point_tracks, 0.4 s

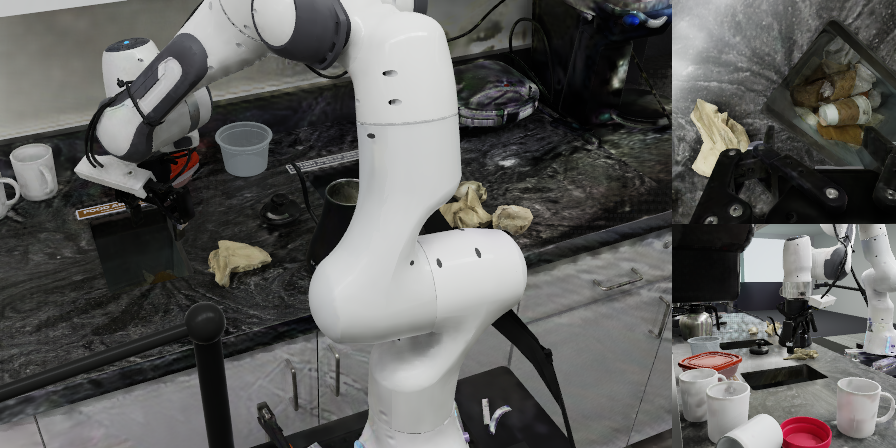R -309 13 1367, 1 82 57, -88 -27 40, 88. Camera 864, 0 -82 -58
0: (149.1, 172.6, 1.299)
1: (183.7, 240.2, 1.346)
2: (135.0, 223.4, 1.389)

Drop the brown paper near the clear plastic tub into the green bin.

0: (184.5, 175.9, 1.266)
1: (218.2, 245.1, 1.313)
2: (167.3, 227.5, 1.356)
